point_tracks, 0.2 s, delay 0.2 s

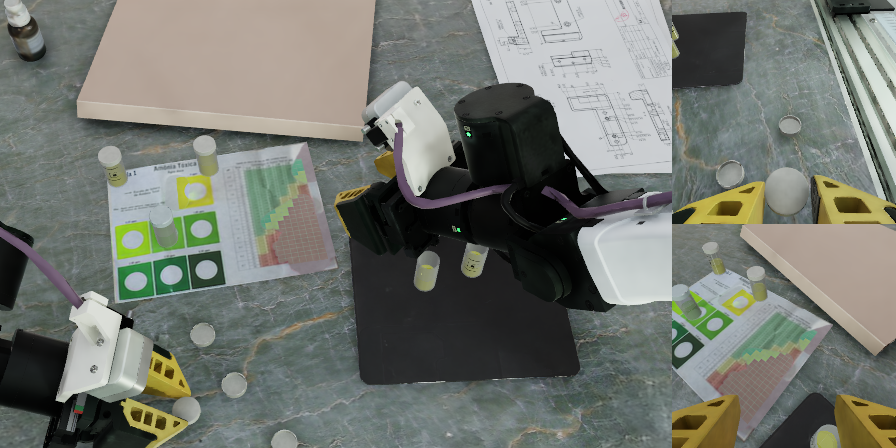R 29 -35 761, -66 -18 73, 65 -62 44, 47. L -128 145 673, 89 30 35, -6 83 -55, 22. Camera 711, 1 -55 -83
0: (471.5, 206.9, 0.673)
1: (343.8, 207.4, 0.746)
2: (391.5, 162.7, 0.776)
10: (21.3, 371.0, 0.631)
11: (170.6, 431.6, 0.662)
12: (179.2, 382.0, 0.685)

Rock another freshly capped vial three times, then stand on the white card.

0: (564.9, 242.7, 0.651)
1: (422.0, 231.0, 0.721)
2: (469.3, 184.2, 0.749)
10: (19.5, 370.7, 0.628)
11: (172.6, 417.0, 0.664)
12: (176.7, 392.9, 0.675)
